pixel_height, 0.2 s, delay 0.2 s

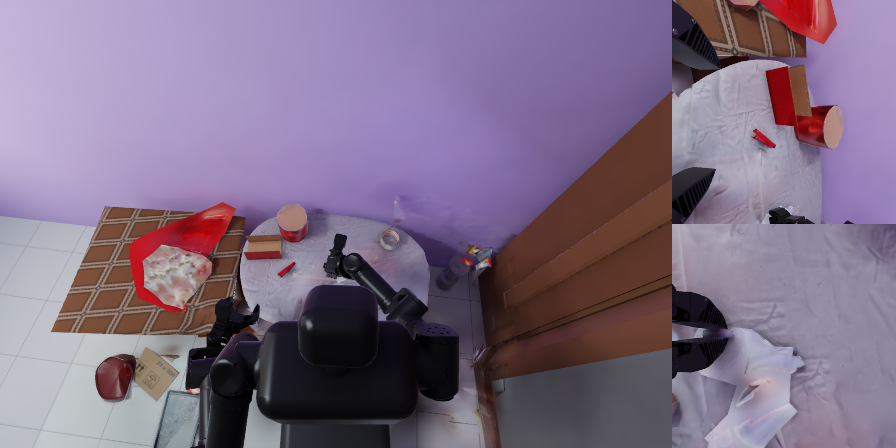R 18 1409 525, 4 98 17, 97 0 -23, 9. L -319 1259 360, 22 57 79, 96 0 -27, 94. Camera 1426, 1 88 48, 100 -1 0

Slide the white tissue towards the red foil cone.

R333273018500501500491
